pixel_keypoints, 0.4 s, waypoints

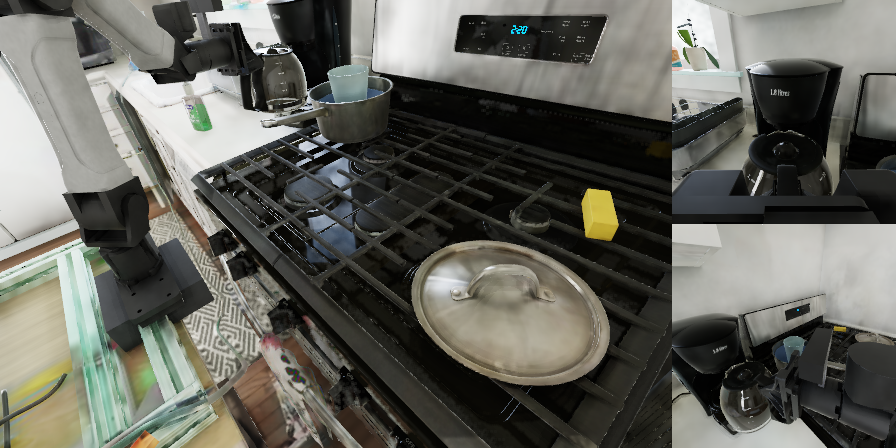R -196 -384 786, 52 -54 66, 85 26 -46, 26. Camera 352, -12 -78 -62

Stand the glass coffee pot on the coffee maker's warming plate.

R387299520421283513427284529
